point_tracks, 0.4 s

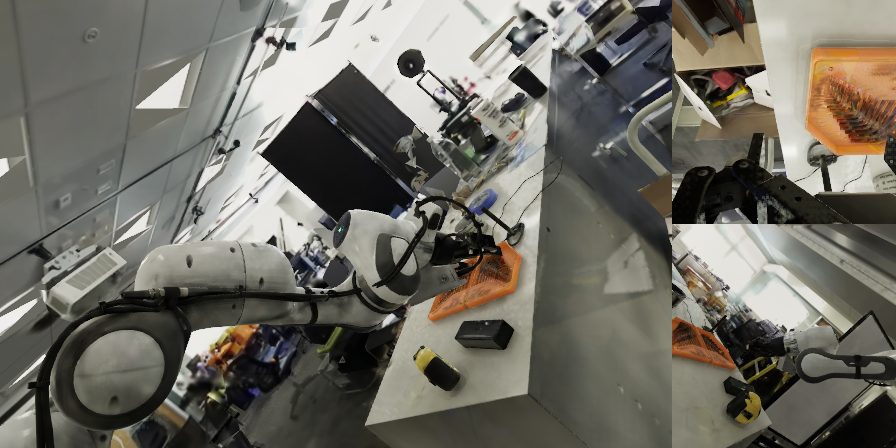R 313 77 787, 89 20 41, -46 44 77, 88. Camera 442, -75 -65 -8
0: (439.6, 250.9, 0.738)
1: (503.8, 250.6, 0.746)
2: (464.9, 269.3, 0.829)

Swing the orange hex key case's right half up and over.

0: (440.5, 250.8, 0.740)
1: (503.7, 250.8, 0.749)
2: (466.2, 268.8, 0.829)
